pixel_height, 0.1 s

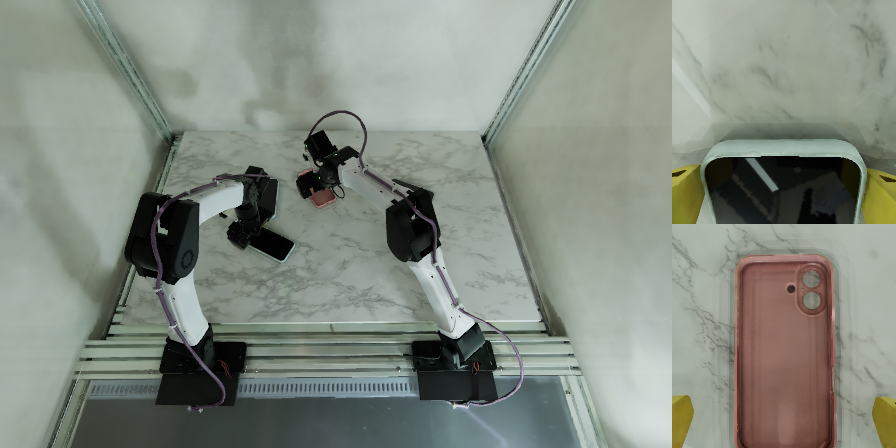R -44 790 604, -24 88 42, 87 0 49, 93. L -241 837 450, -11 99 4, 51 2 86, 76. Camera 851, 1 87 50, 100 -1 0

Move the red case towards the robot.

R319182069501500501501 L254241000491500499489
